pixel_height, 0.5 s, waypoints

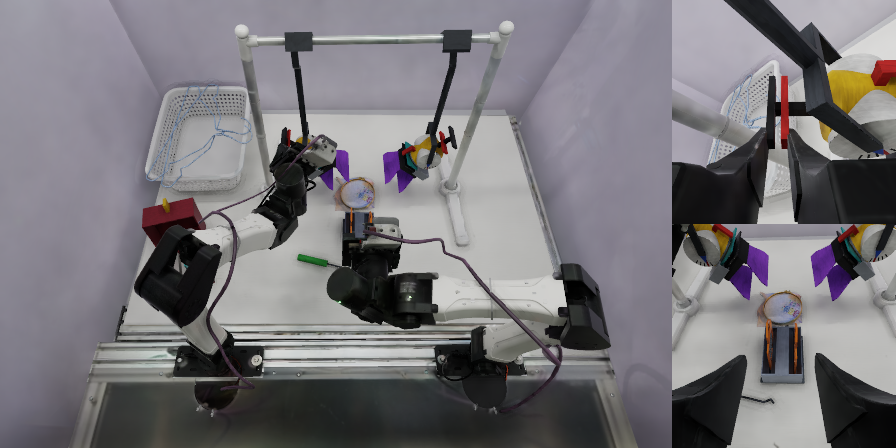R 68 708 381, 1 12 99, 100 0 -1, 57. L -120 726 624, -4 2 100, 74 67 2, 17. Camera 956, 0 87 50, 100 0 0

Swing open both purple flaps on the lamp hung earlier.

R368235248500499501499 L285148235497497507483
